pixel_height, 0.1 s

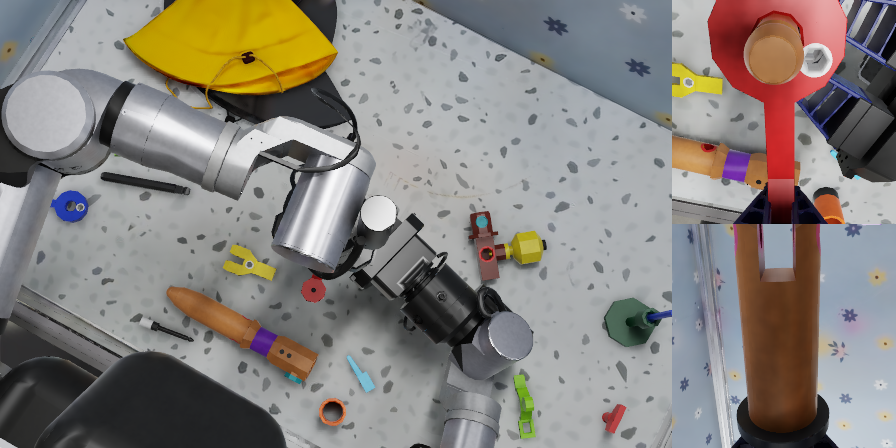R -2 1144 242, -72 0 70, -70 0 -72, 22. L -14 1096 164, 0 100 1, 97 0 -25, 12. Camera 1317, 0 98 18, 100 0 0

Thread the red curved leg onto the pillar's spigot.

R334204172500500500478 L325257214499500500488
